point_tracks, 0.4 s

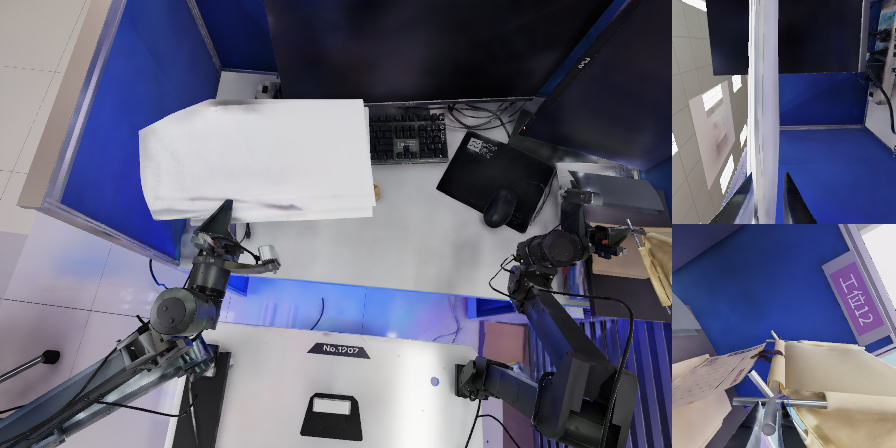R 543 15 690, 97 -25 3, 7 18 -98, 8. L -177 -26 602, 18 -94 30, -3 30 95, 19. Camera 906, 1 -30 -96
0: (561.4, 247.6, 0.687)
1: (615.4, 230.4, 0.704)
2: (627.7, 233.4, 0.676)
10: (208.9, 279.6, 0.566)
11: (232.1, 212.5, 0.621)
12: (226.3, 204.4, 0.584)

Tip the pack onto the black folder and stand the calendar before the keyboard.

0: (564.1, 256.1, 0.626)
1: (613.0, 221.4, 0.649)
2: (624.1, 227.0, 0.633)
10: (208.9, 279.6, 0.566)
11: (230.8, 210.6, 0.612)
12: (227.7, 206.4, 0.592)
